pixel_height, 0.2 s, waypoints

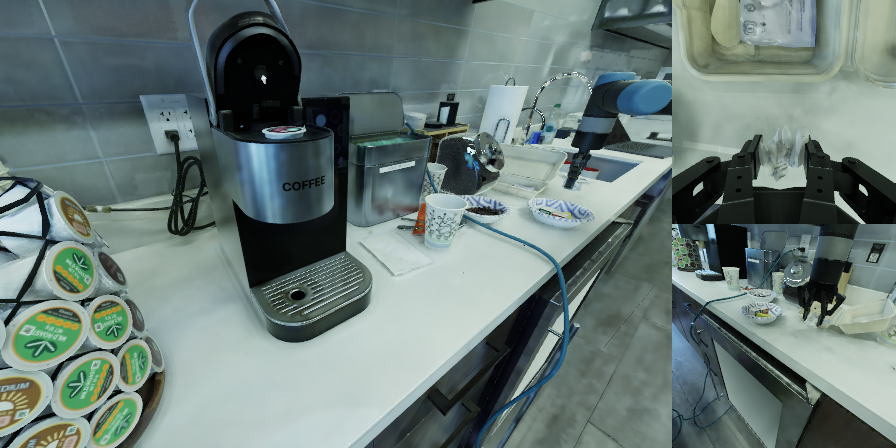R 751 289 816, 0 100 -2, 72 2 69, 34. Camera 353, 0 48 88, 100 0 0

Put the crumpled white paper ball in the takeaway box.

R573178075501500500467
